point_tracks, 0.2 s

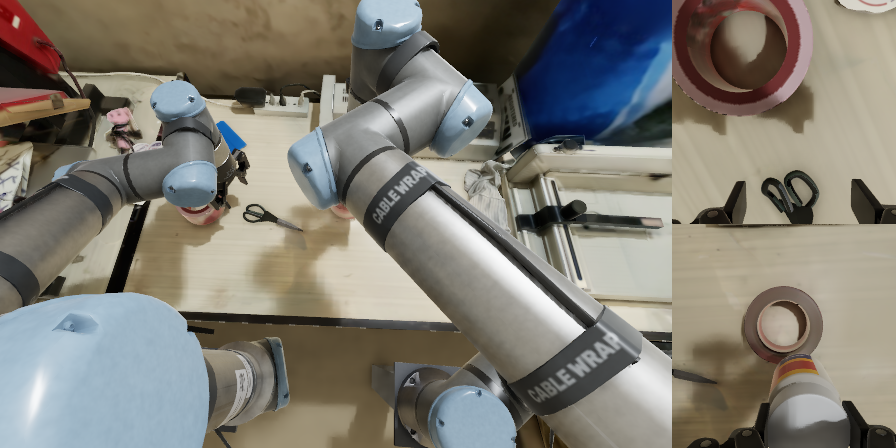R 54 -112 623, -1 38 92, 100 7 -2, 53. L -255 -76 761, -1 38 92, 46 -82 34, 74. Camera 766, 1 -38 -92
0: (368.3, 131.2, 0.512)
1: (344.4, 168.7, 0.624)
2: (379.4, 171.0, 0.623)
10: (218.7, 167.6, 0.650)
11: (245.8, 179.8, 0.777)
12: (224.7, 208.8, 0.745)

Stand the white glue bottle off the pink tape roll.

0: (368.5, 137.9, 0.518)
1: (354.3, 174.4, 0.630)
2: (369.8, 175.4, 0.629)
10: (218.6, 167.6, 0.650)
11: (245.8, 179.6, 0.777)
12: (224.6, 208.9, 0.745)
